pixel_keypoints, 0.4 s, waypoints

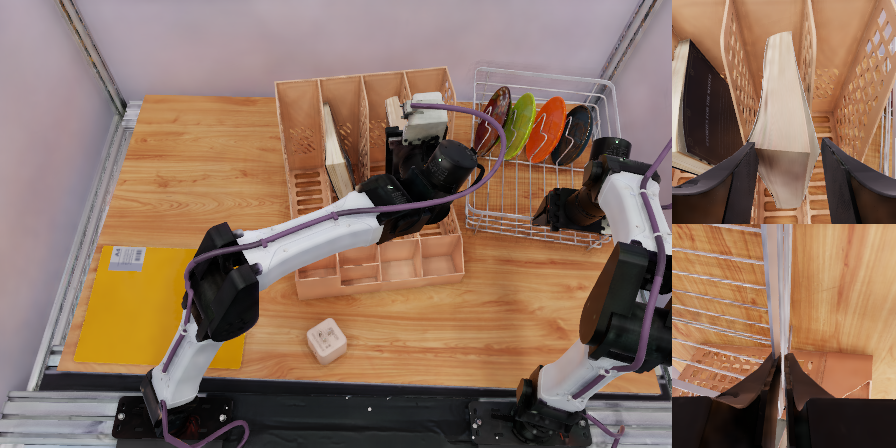R 389 -7 983, 3 25 97, -16 96 -24, 4. L 120 -133 888, -7 -73 68, 100 -9 1, 41. Camera 961, -1 -52 -86

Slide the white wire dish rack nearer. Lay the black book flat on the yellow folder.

R759540430728564434729580433 L570495332577405345563403346
